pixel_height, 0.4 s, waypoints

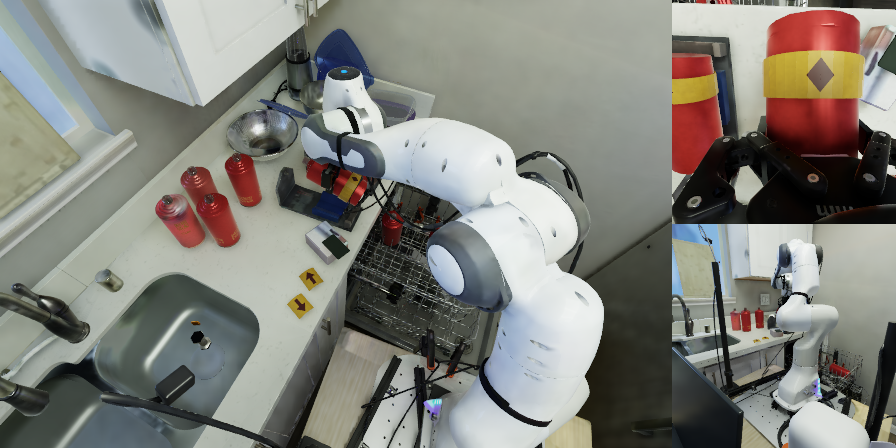R 0 735 652, -5 100 1, -44 -1 -90, 82. Camera 878, 0 83 56, 100 0 0

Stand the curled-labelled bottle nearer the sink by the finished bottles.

R335181153503497505478
